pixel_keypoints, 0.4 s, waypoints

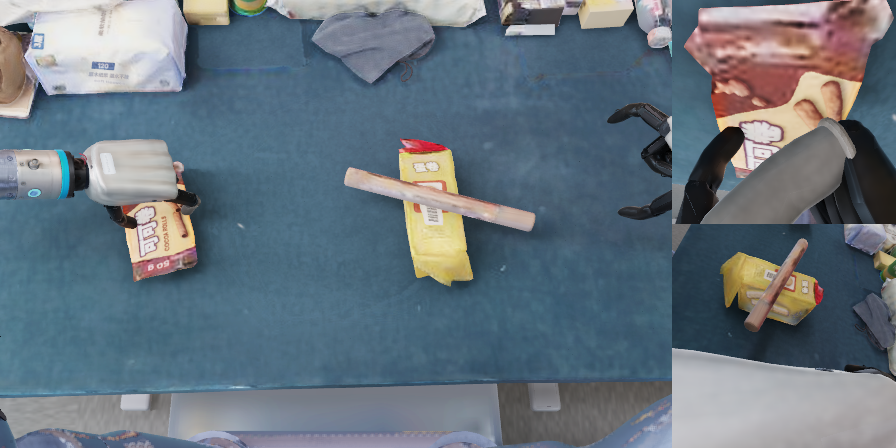R 326 -65 749, -73 12 67, -13 -99 4, 97, tips -35 78 130, -50 160 130, -43 84 83, -61 79 77, -73 80 61. L -242 -11 882, 7 68 73, 95 -26 14, 59, tips 18 90 125, 33 141 142, 29 76 82, 46 81 73, 59 83 56. Camera 849, 0 -40 -92

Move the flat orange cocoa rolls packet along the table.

L311383502348479498324489506t500500500
